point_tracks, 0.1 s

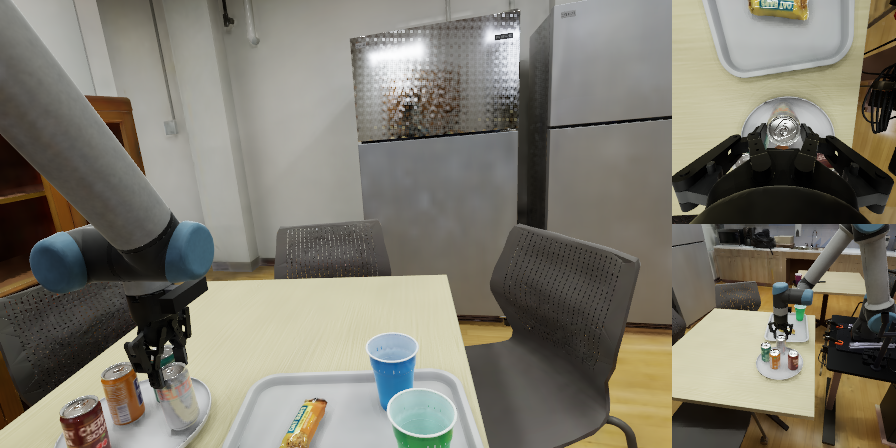R -293 255 688, 11 97 23, -25 25 -94, 54. Camera 503, -10 -97 -24
0: (154.7, 306.3, 0.660)
1: (182.3, 356.7, 0.722)
2: (155.3, 382.0, 0.653)

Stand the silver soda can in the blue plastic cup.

0: (166.7, 282.1, 0.651)
1: (187.1, 341.1, 0.695)
2: (175.1, 351.8, 0.663)
